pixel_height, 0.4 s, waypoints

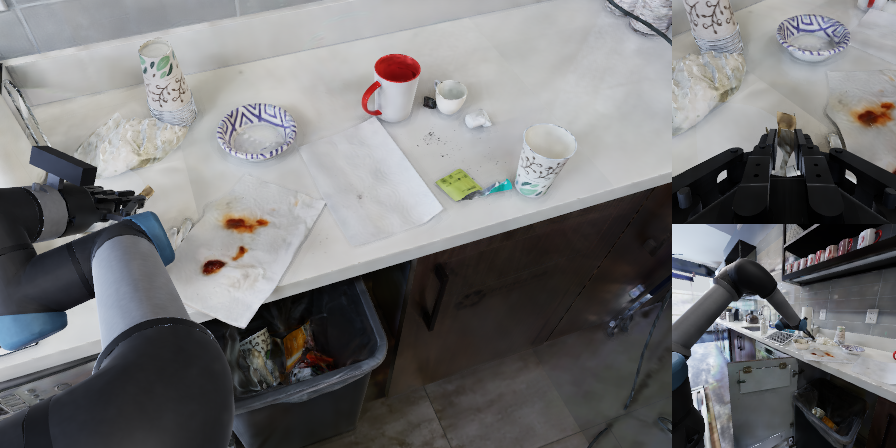R -328 674 562, 36 65 67, 89 -1 -46, 16. Camera 759, 0 80 61, 100 0 0

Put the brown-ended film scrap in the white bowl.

R122225092501490501484
